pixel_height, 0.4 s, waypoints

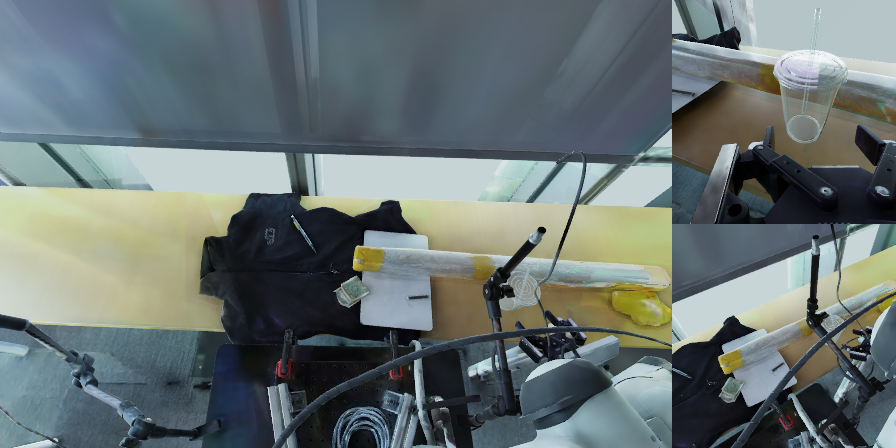R 513 954 263, -30 37 88, 95 0 33, 87. Camera 1029, 0 87 50, 100 0 0

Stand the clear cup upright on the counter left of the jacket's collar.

R511295044497499498500
